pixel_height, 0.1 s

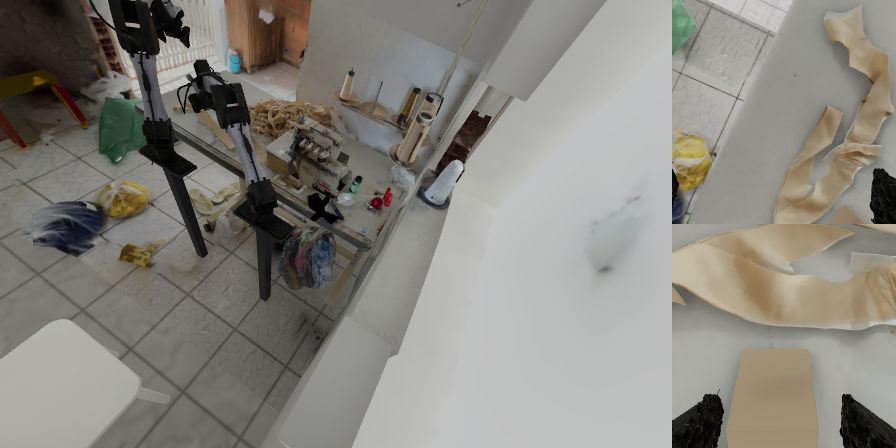R -450 760 1126, -43 79 43, 71 0 70, 59. L -558 573 1275, 6 89 45, 99 -1 -12, 94. Camera 798, 16 78 60, 98 -20 0

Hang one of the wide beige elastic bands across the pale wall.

R202111024500500498492 L176042226500500500500
